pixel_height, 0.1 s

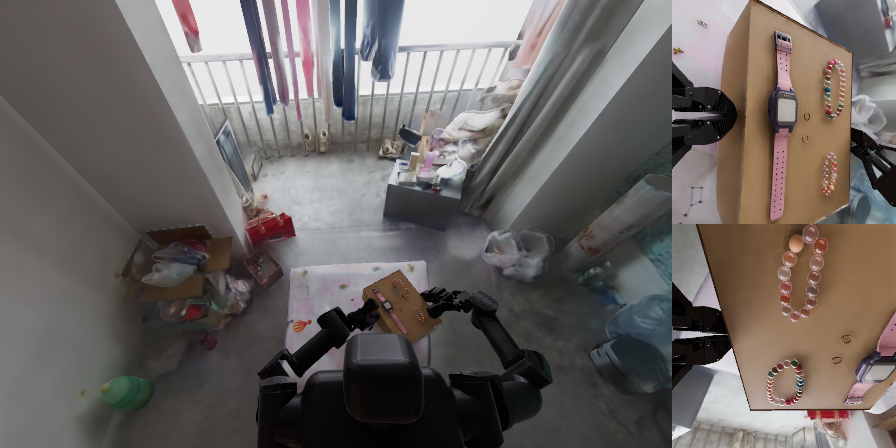R 408 1204 553, -39 79 47, -38 -61 69, 0. L 163 1214 450, 60 72 35, 50 1 -86, 0. Camera 1361, -2 76 65, 100 2 0

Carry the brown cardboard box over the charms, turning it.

R420296159500496502500 L377317156501501498500
